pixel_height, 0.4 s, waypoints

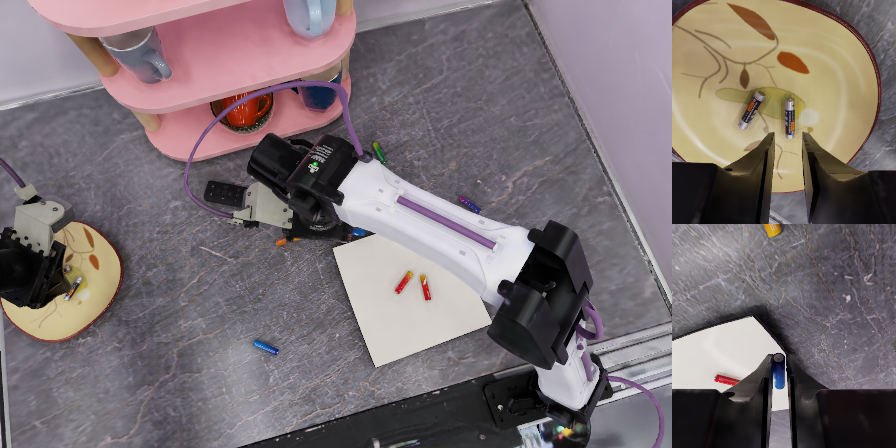R 8 673 184, -7 100 4, 7 -4 100, 9. L -440 687 103, 16 94 31, 90 0 -44, 20. Camera 746, 1 96 28, 100 -1 0

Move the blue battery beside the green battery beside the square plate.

R337210069502547507491 L057281059500500500501
